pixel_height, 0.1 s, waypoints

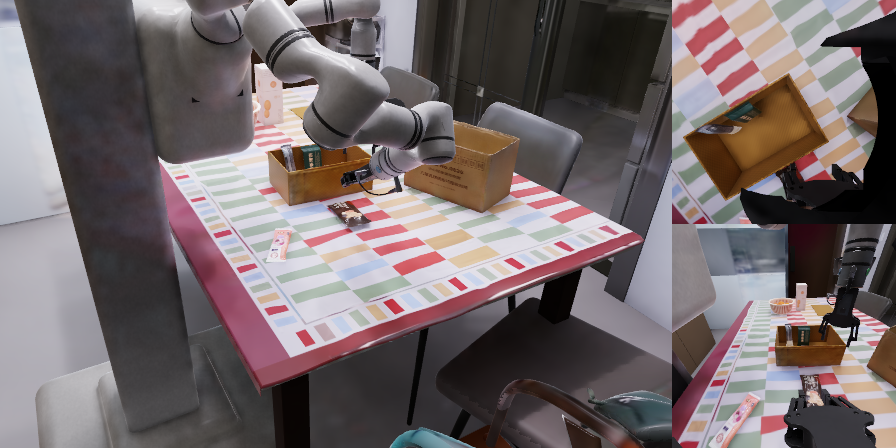R 42 483 1031, -35 57 75, 90 -1 43, 30. L 61 495 1238, -1 99 -10, 99 0 -11, 62. Camera 622, 0 49 87, 100 -1 0

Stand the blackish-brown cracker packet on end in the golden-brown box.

R359185138499501500499 L359159113495487500500
